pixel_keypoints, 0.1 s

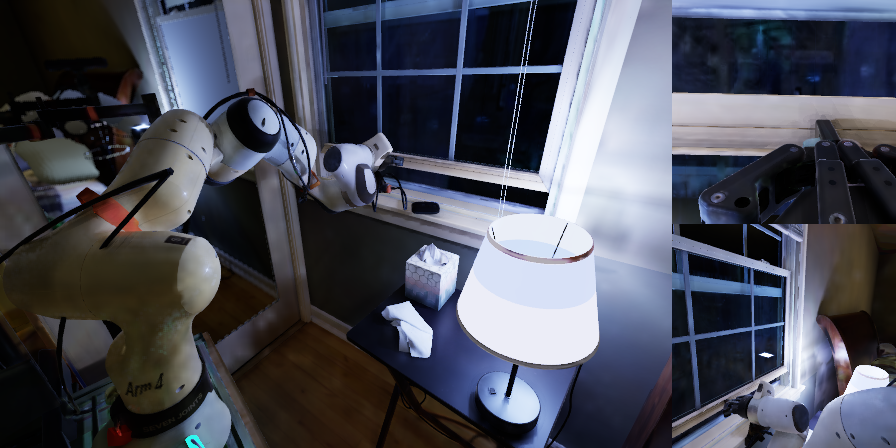R 213 -221 1140, 66 -14 74, -75 -25 62, 0. Camera 686, -7 -88 -46

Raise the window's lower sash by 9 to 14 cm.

R540408494562413497557412497
